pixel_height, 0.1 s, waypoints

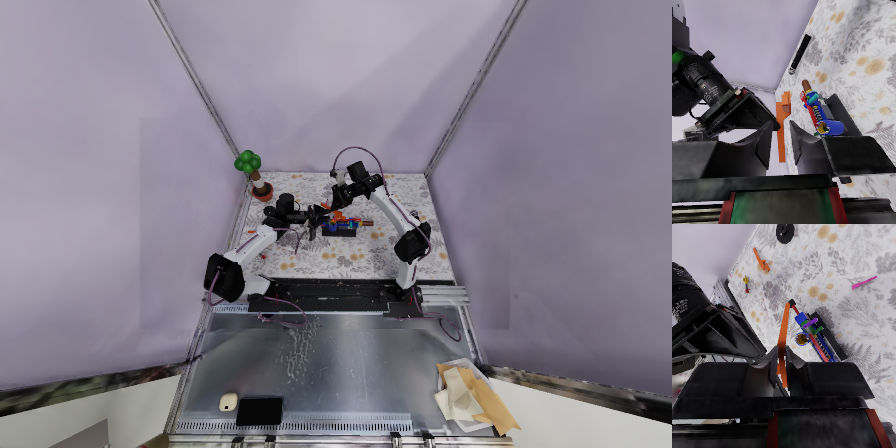R -12 722 503, -76 64 13, 52 47 71, 13. L -34 717 457, 98 18 2, -15 89 -42, 27. Camera 972, 0 87 50, 100 0 0

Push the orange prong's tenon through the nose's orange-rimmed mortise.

R333207250500499500487 L327218247495503502501
